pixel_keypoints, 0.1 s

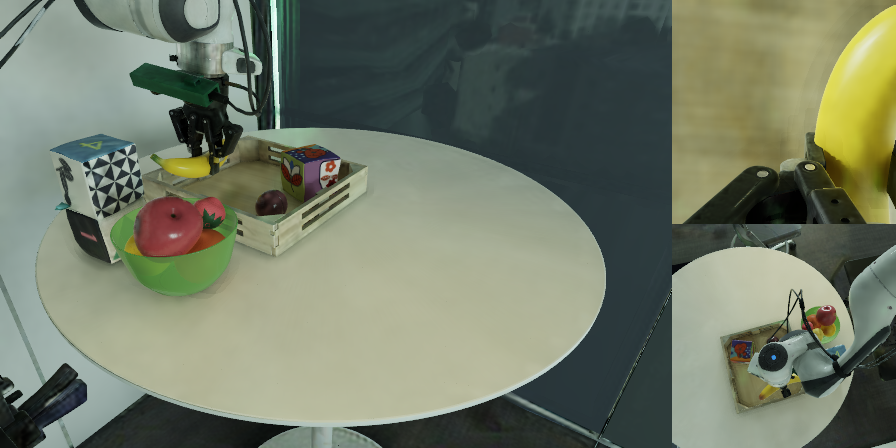R -236 -109 806, -14 84 52, -90 -33 27, 35. Camera 368, 3 -87 -49

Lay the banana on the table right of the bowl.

R369293485375396492366391480
